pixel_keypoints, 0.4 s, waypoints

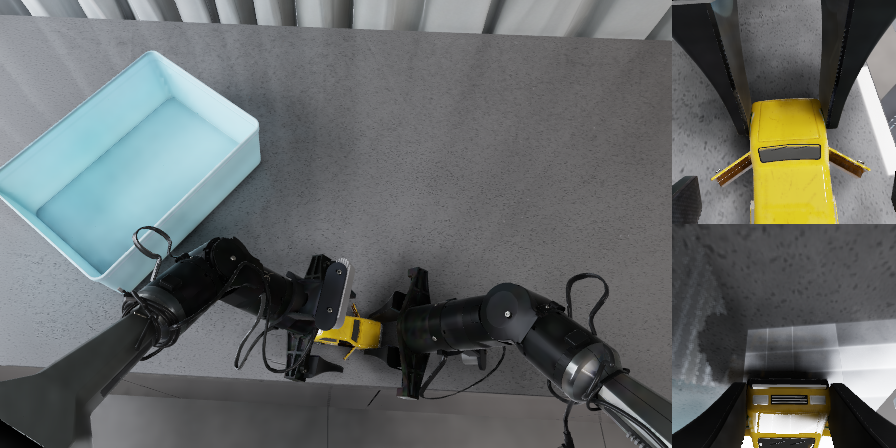R 56 153 662, -60 26 76, -15 89 -42, 41. L 5 144 657, 64 44 63, -19 88 -43, 97. Camera 686, 0 -42 -91

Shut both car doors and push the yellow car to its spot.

R607653500543636498538696502 L455617512508728509522599512
